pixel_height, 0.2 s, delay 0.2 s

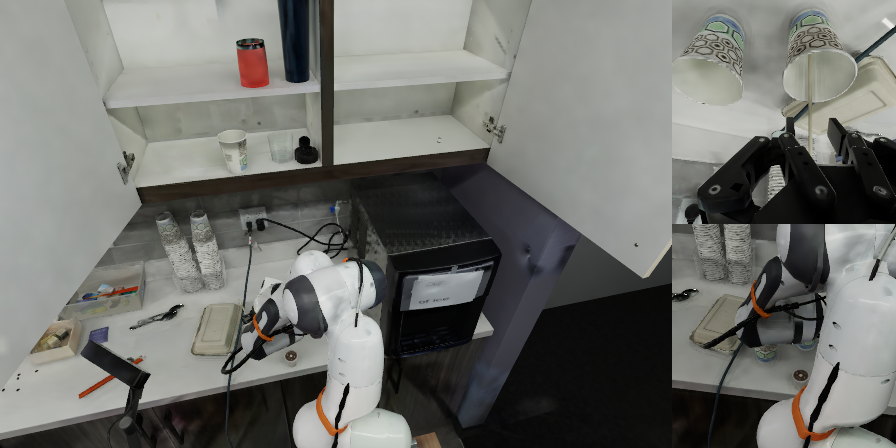R -287 1053 857, -40 79 46, -75 0 -66, 40. Camera 1235, 0 60 80, 100 0 0

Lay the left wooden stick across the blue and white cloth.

R250312194503499502501
